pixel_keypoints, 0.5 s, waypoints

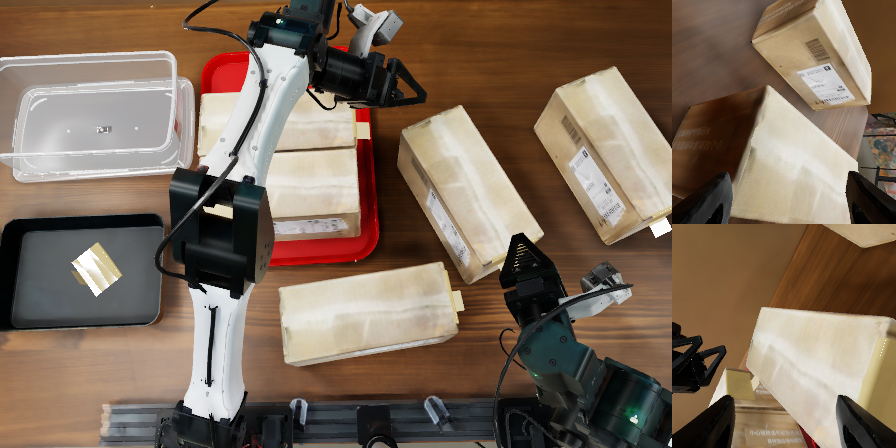R 246 37 740, -4 -80 60, 47 51 72, 51. L 102 -184 816, 88 18 45, 43 16 -89, 56. Camera 920, -2 -30 -95

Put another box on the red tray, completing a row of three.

R714684511690537508700573504 L515276512599318511573318506
